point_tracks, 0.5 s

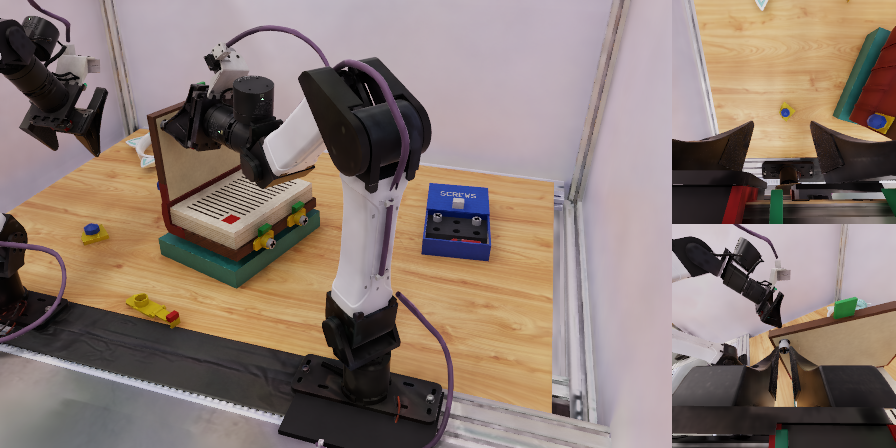R -264 -166 965, -78 -42 46, 57 -19 80, 16. L -483 -147 1089, 18 41 89, 95 16 -27, 89. Camera 623, 0 -86 -52
0: (226.2, 149.8, 0.910)
1: (166.5, 123.8, 0.950)
2: (183.7, 122.7, 0.979)
10: (34.1, 106.2, 0.982)
11: (100.4, 148.1, 1.075)
12: (51.5, 141.1, 1.104)

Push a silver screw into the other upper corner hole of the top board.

0: (224.5, 149.8, 0.912)
1: (169.0, 123.5, 0.959)
2: (178.6, 123.0, 0.975)
10: (34.2, 106.1, 0.982)
11: (100.7, 148.1, 1.074)
12: (51.5, 141.1, 1.104)
